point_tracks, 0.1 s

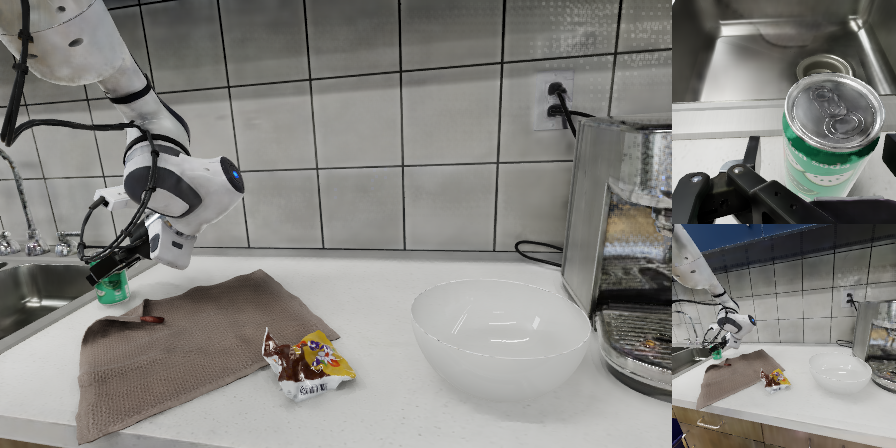R -441 95 799, -79 51 33, 24 -25 94, 88. Camera 333, -6 -96 -26
0: (148.2, 242.1, 0.759)
1: (86.2, 283.6, 0.748)
2: (128.4, 263.6, 0.850)

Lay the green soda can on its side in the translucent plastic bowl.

0: (148.5, 243.7, 0.761)
1: (87.0, 285.4, 0.751)
2: (128.4, 264.1, 0.852)
